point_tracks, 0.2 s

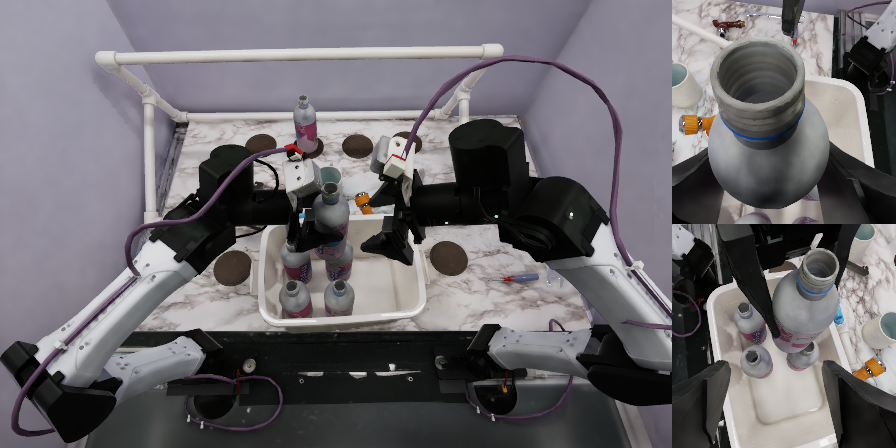R 53 -4 542, -88 5 46, 19 -87 45, 73. L -3 -11 612, 96 -3 27, 17 84 -51, 64. Camera 855, 0 -49 -87
0: (450.9, 217.3, 0.486)
1: (365.9, 248.8, 0.521)
2: (374.6, 196.3, 0.562)
10: (264.3, 219.4, 0.580)
11: (338.5, 238.2, 0.591)
12: (330.5, 198.2, 0.633)

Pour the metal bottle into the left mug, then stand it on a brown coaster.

0: (431.5, 243.2, 0.537)
1: (354.3, 266.7, 0.575)
2: (366.2, 217.8, 0.616)
10: (243.6, 195.1, 0.568)
11: (320.9, 201.8, 0.585)
12: (308.3, 168.5, 0.623)
